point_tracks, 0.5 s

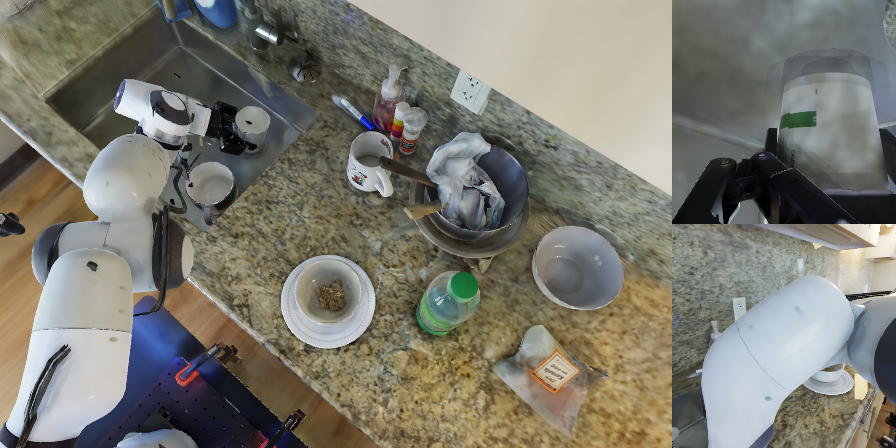R -225 -235 1227, 69 12 71, -23 -90 37, 73. Camera 933, 0 -37 -93
0: (211.4, 123.1, 1.142)
1: (254.0, 150.3, 1.210)
2: (248.5, 121.3, 1.244)

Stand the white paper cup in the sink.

0: (211.6, 124.8, 1.152)
1: (254.5, 153.7, 1.219)
2: (247.9, 120.0, 1.258)
